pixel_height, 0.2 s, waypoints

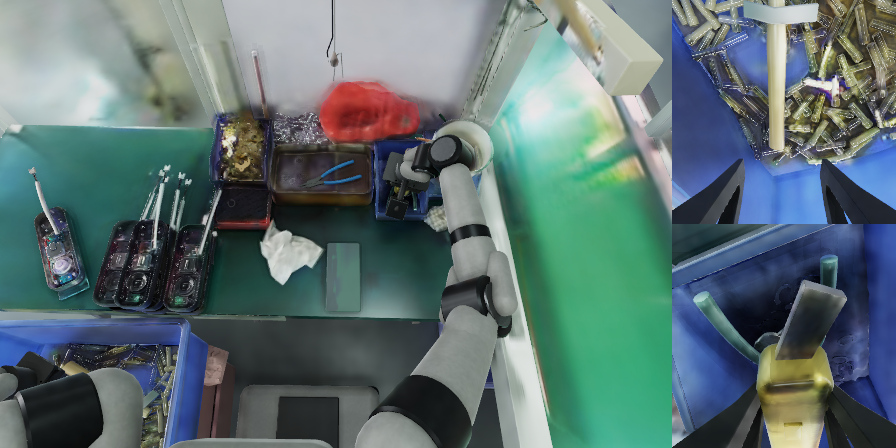R 164 795 524, 7 95 31, -95 -4 32, 34. L -562 831 61, -1 100 0, -43 0 -90, 47. Camera 1108, 0 89 46, 100 0 0

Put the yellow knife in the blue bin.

R400186297498499502514 L053389277500500499501
